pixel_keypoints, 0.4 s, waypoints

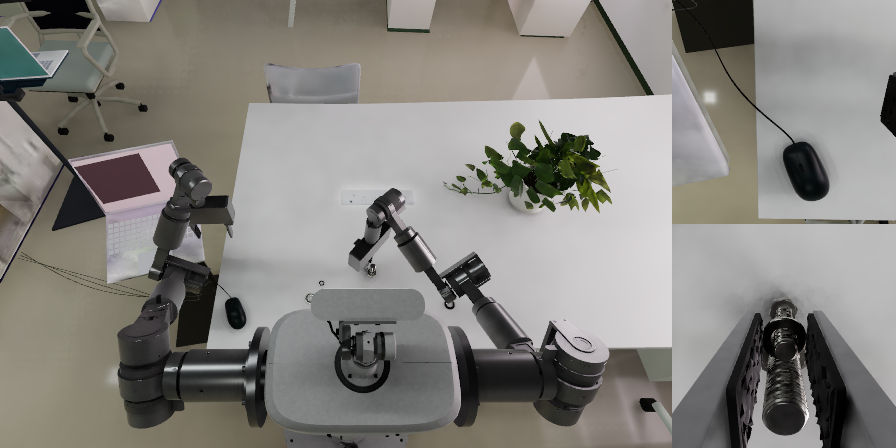R 107 133 1312, -1 50 86, 64 -66 39, 18. L -387 30 1199, -1 53 85, 100 -2 3, 94. Camera 1249, 0 -52 -85

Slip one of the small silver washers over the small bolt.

R533539515528563517532558512
